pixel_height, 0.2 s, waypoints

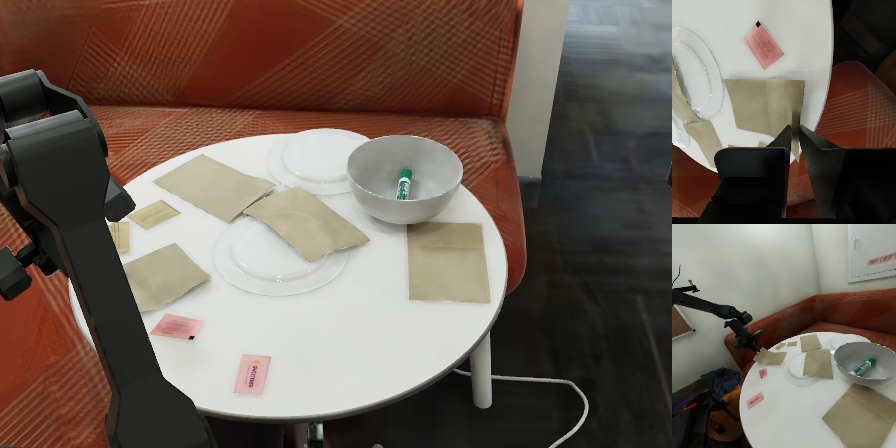R -314 729 836, 25 95 19, -75 32 -57, 6. Camera 790, 0 62 79, 100 0 0

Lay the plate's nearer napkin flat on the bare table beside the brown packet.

R086281047499500501494
